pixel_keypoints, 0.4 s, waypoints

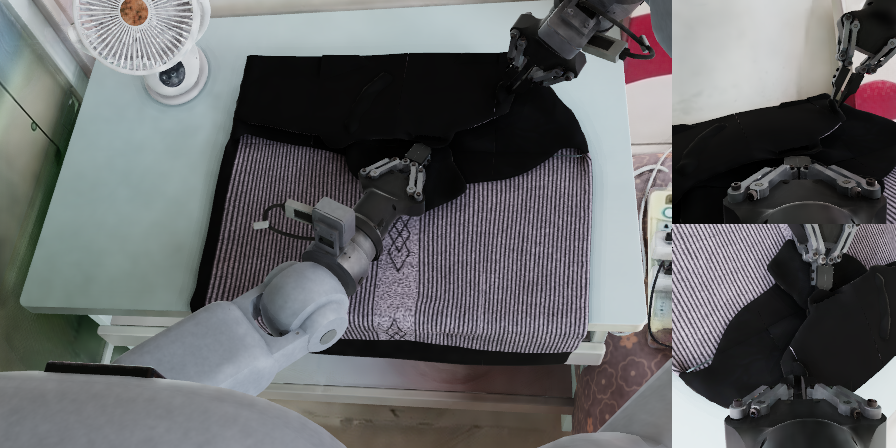R 217 -171 953, -23 30 93, -79 -61 0, 9. L 125 -109 984, 56 -68 48, 83 40 -39, 0. Camera 891, -18 -47 -86

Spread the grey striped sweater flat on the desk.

R711239519671320516659306516 L553453504608367505594359505
